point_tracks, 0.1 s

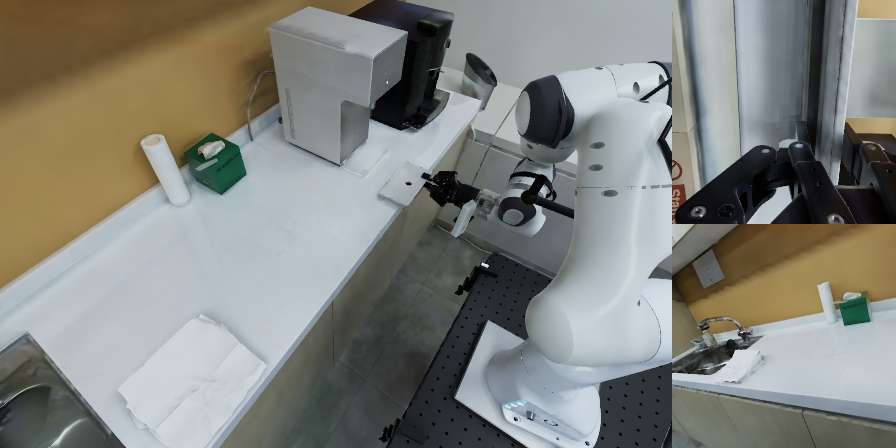R 282 -140 1046, -83 -43 35, 0 -63 -78, 24. Camera 738, 0 -63 -78
0: (461.1, 195.1, 1.003)
1: (423.2, 185.0, 1.063)
2: (426.1, 174.9, 1.029)

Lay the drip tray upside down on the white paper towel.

0: (462.7, 192.0, 0.990)
1: (425.0, 179.3, 1.040)
2: (426.3, 174.5, 1.024)
